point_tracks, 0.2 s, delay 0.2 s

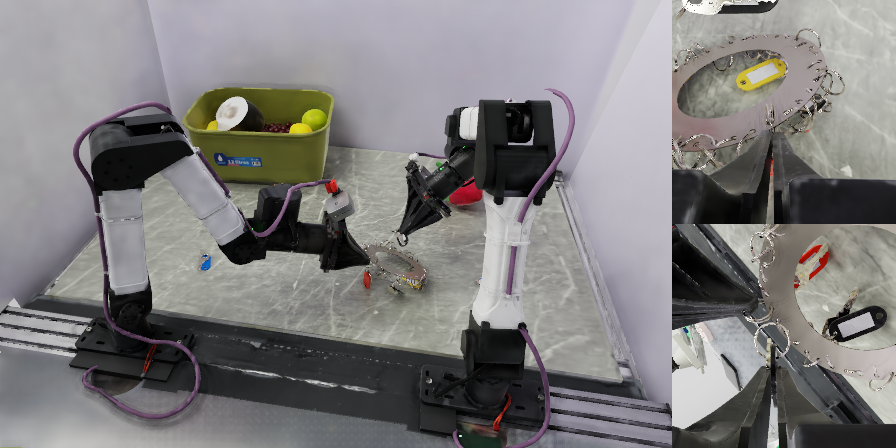R 136 7 916, -73 61 30, 66 53 53, 4. L 54 65 898, 97 9 21, 12 61 -78, 2. Camera 705, 0 -78 -62
0: (453.3, 189.0, 0.880)
1: (400.9, 224.4, 0.909)
2: (407.9, 230.7, 0.922)
10: (302.8, 252.6, 0.872)
11: (364.8, 261.2, 0.889)
12: (363.0, 253.6, 0.906)

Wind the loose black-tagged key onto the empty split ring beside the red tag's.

0: (453.9, 176.3, 0.911)
1: (406.4, 212.1, 0.958)
2: (413.0, 217.2, 0.966)
10: (302.8, 252.6, 0.872)
11: (364.8, 260.7, 0.890)
12: (363.1, 253.8, 0.905)
